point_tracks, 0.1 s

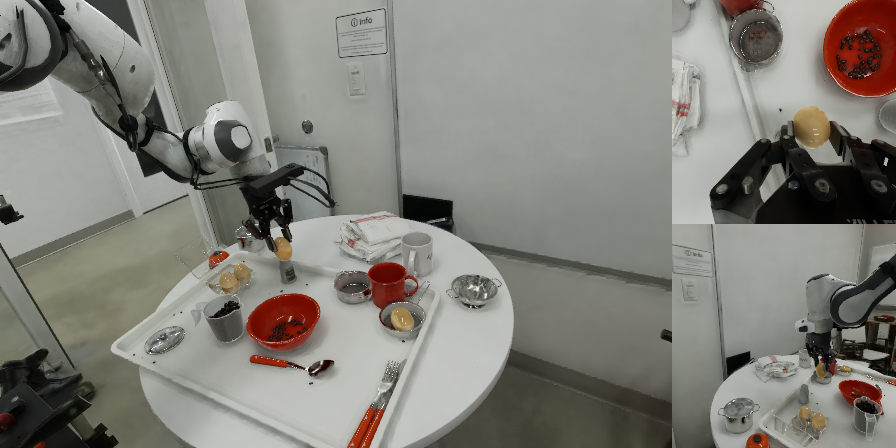R -137 46 911, 33 89 30, -67 45 -59, 40. Camera 583, -13 -89 -44
0: (261.2, 198.1, 0.875)
1: (289.3, 237.0, 0.929)
2: (270.8, 248.6, 0.894)

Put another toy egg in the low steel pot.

0: (290.2, 196.6, 0.866)
1: (313.9, 239.4, 0.902)
2: (308.8, 243.4, 0.888)
